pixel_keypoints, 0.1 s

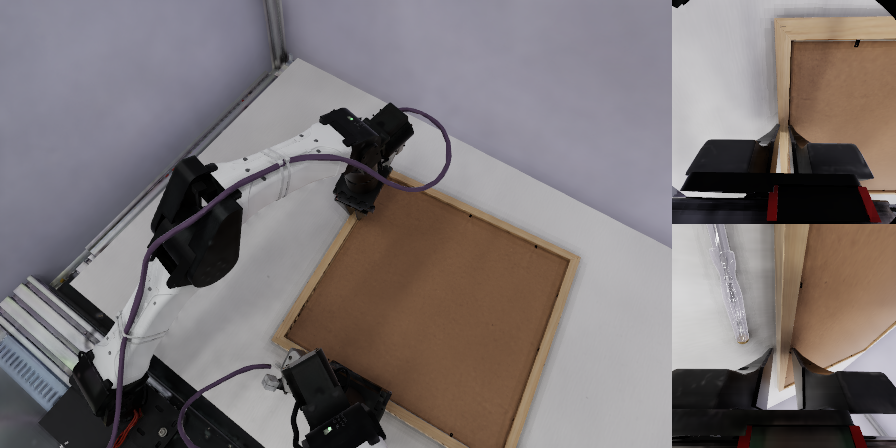R 59 279 684, 16 9 98, 43 -90 1, 31. L 41 -28 832, 13 23 96, 87 44 -23, 15. Camera 756, 0 -45 -89

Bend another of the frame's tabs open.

R540775499530781489546732503 L512464524519500522510492517
